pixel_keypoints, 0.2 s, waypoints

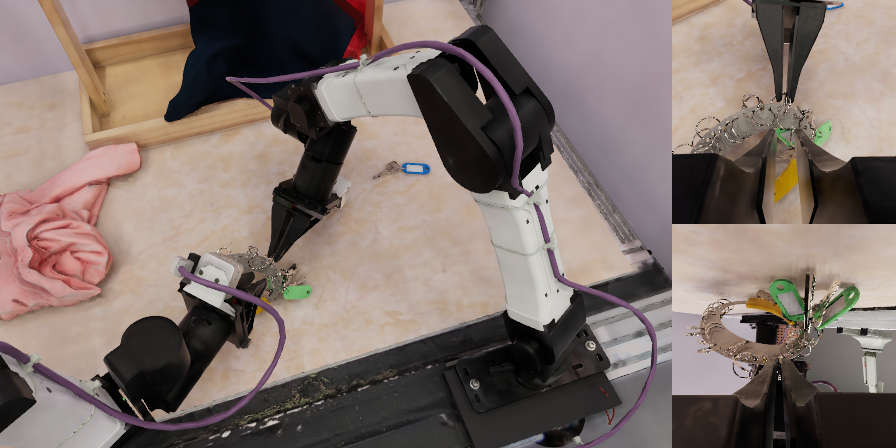R -81 37 744, -37 86 34, 87 45 -20, 6. L -111 77 706, 46 -68 57, 89 40 -24, 16. Camera 724, -1 -52 -85

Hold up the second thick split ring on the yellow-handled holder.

R475428502439537498451546499 L368686503435587497409567499
